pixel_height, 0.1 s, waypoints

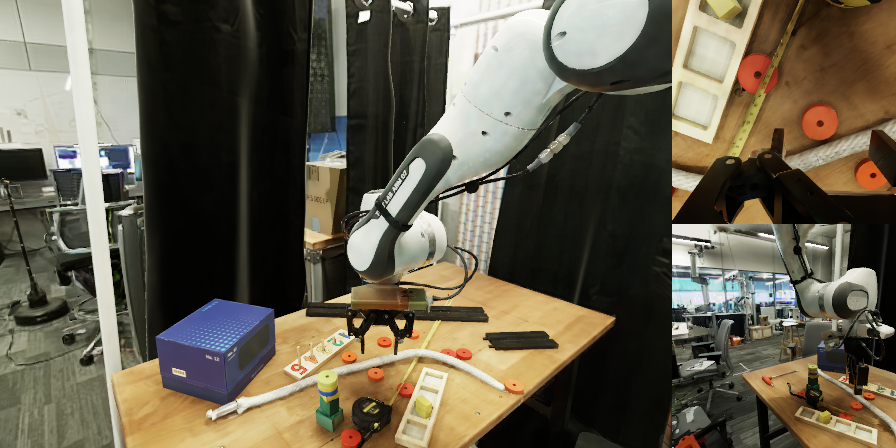R 86 456 692, -1 100 0, -100 -1 6, 60. Camera 531, 0 25 97, 100 1 0

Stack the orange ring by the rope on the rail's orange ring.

R376355054500493499500
